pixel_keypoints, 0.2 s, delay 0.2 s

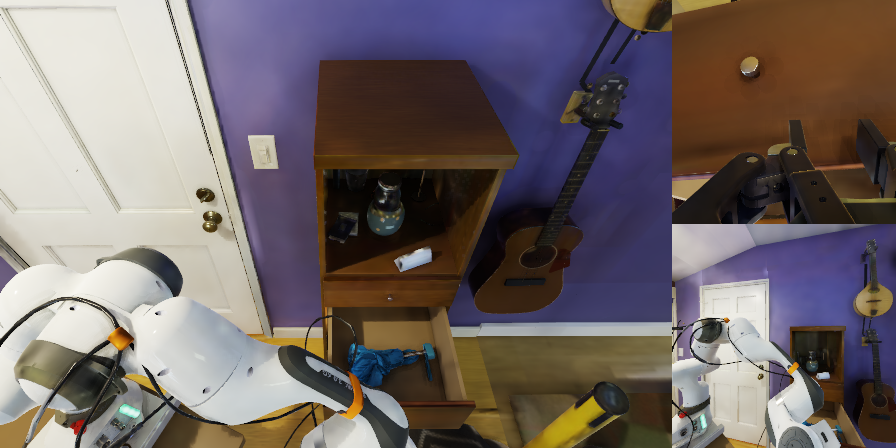R 97 446 850, 17 4 99, -97 -18 17, 36. Camera 401, 0 -69 -72

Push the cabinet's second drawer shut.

R547843518561804515537794515
